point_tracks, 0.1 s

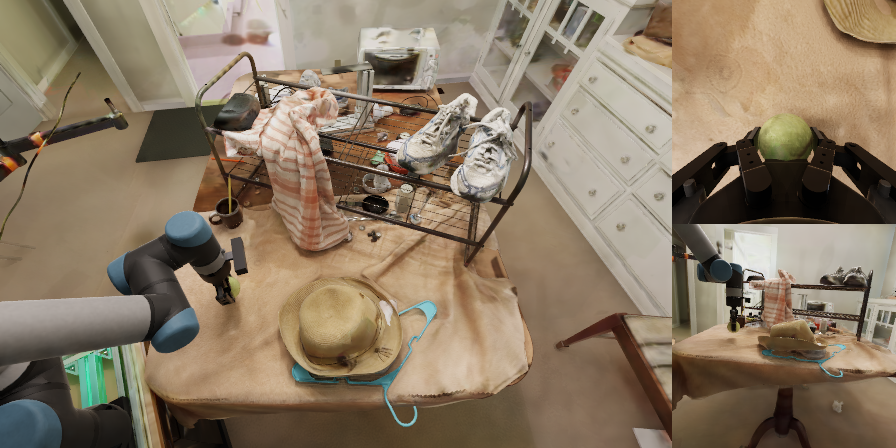R -292 176 843, 1 59 81, 30 77 -56, 60. Camera 849, -1 -59 -81
0: (214.6, 267.6, 0.746)
1: (227.5, 275.8, 0.866)
2: (230.6, 301.7, 0.821)

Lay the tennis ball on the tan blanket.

0: (215.2, 268.6, 0.751)
1: (228.7, 282.8, 0.860)
2: (230.3, 295.7, 0.837)
